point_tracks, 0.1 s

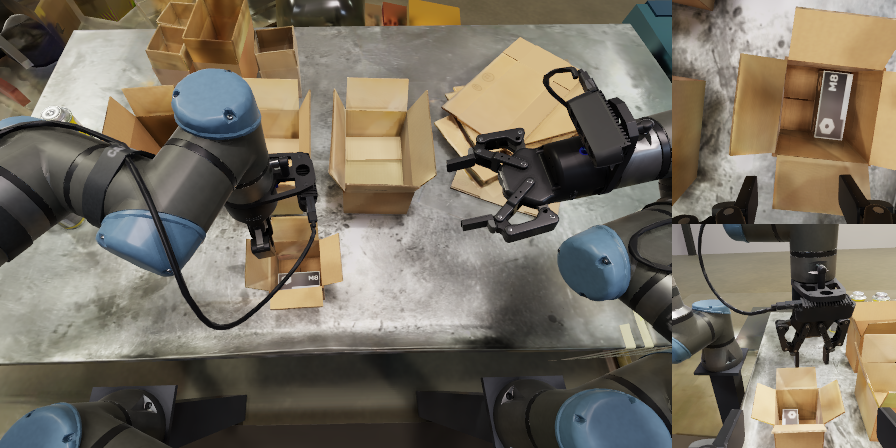R 158 -39 462, -94 21 27, -7 -90 43, 87. L -122 16 601, -1 43 90, 20 89 -42, 58. Camera 749, 1 -43 -90
0: (552.3, 173.1, 0.429)
1: (462.5, 231.4, 0.439)
2: (444.9, 162.5, 0.485)
10: (251.9, 199.5, 0.493)
11: (269.3, 253.7, 0.585)
12: (263.9, 213.9, 0.617)

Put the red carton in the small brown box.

0: (552.1, 173.1, 0.429)
1: (462.4, 231.7, 0.439)
2: (444.7, 162.5, 0.486)
10: (217.6, 163.8, 0.474)
11: (240.8, 225.1, 0.567)
12: (237.0, 185.7, 0.599)
